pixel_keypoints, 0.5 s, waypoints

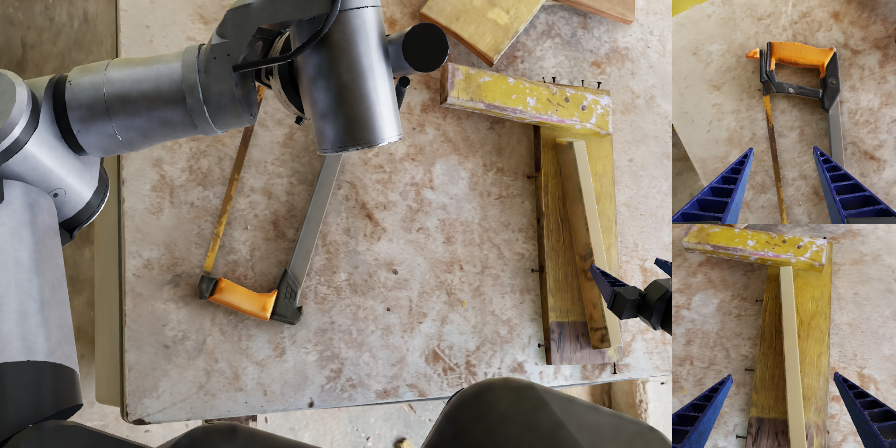R 373 54 948, -36 -46 81, 93 -7 37, 103. L -45 -155 820, -16 -17 97, 88 41 22, 63. Camera 863, 36 -20 -91

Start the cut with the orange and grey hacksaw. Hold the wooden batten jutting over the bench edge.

R858648524753588525825571525 L558331603546388586490350584
